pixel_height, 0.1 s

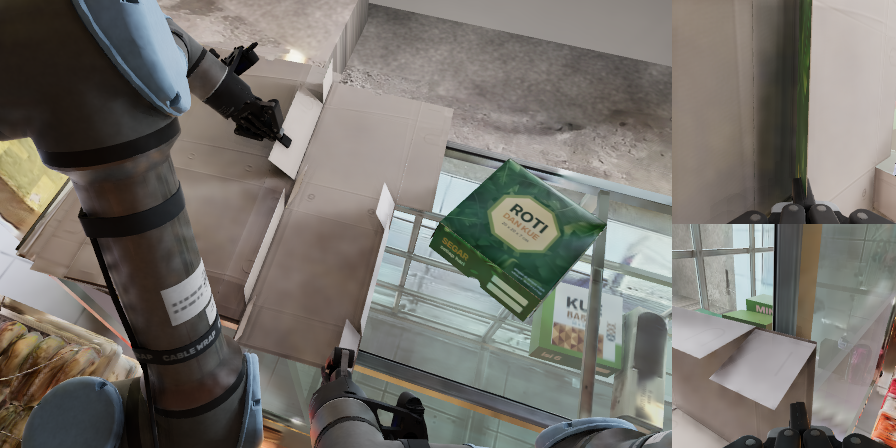R -12 747 195, -12 80 58, -22 55 -80, 1. L -102 767 649, 68 70 -19, 68 -71 -19, 2. Camera 811, 0 86 52, 100 0 0

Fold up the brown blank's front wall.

R327376060500500500499 L285141044500500500498
